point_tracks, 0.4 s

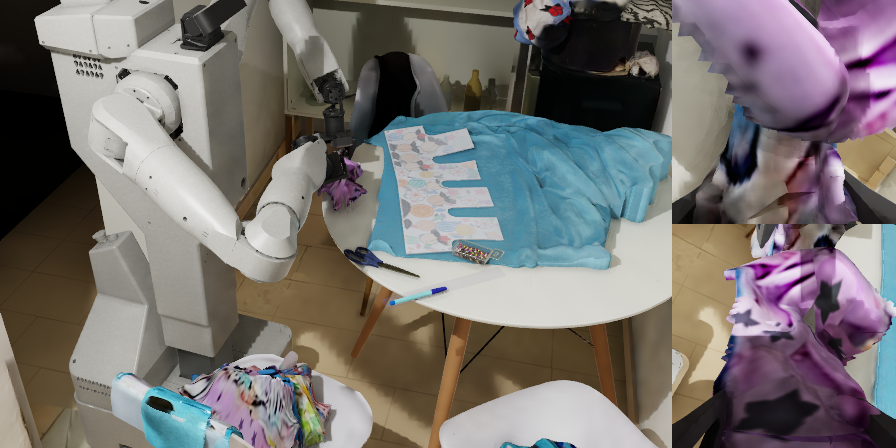R -12 -115 2087, 26 27 93, 93 -34 -16, 69. L 4 -168 2235, 7 94 35, -96 15 -22, 59. Camera 1140, 0 -83 -56
0: (318.8, 165.3, 1.976)
1: (316.1, 186.7, 2.094)
2: (347.0, 174.9, 2.080)
10: (334.5, 123.5, 2.194)
11: (324.0, 166.8, 2.226)
12: (350.8, 163.0, 2.244)

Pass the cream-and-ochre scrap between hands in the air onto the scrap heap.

0: (313.1, 164.2, 1.918)
1: (318.1, 183.4, 2.033)
2: (335.4, 176.7, 2.025)
10: (334.6, 123.5, 2.193)
11: (324.8, 166.6, 2.227)
12: (350.1, 163.1, 2.243)
